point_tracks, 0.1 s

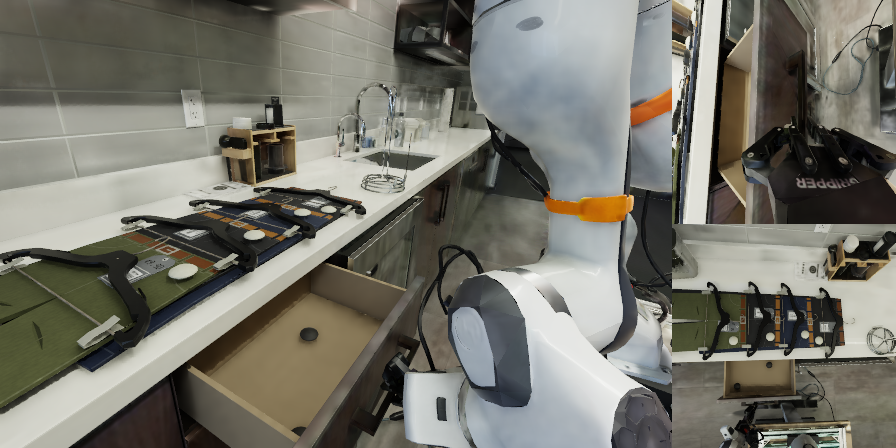R 93 267 518, -34 34 88, 60 79 -8, 24. Camera 523, 3 -93 -37
0: (440.3, 401.1, 0.413)
1: (385.4, 379.5, 0.520)
2: (402.5, 402.7, 0.516)

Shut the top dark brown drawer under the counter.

0: (440.2, 401.5, 0.414)
1: (390.2, 386.6, 0.520)
2: (397.9, 397.0, 0.518)
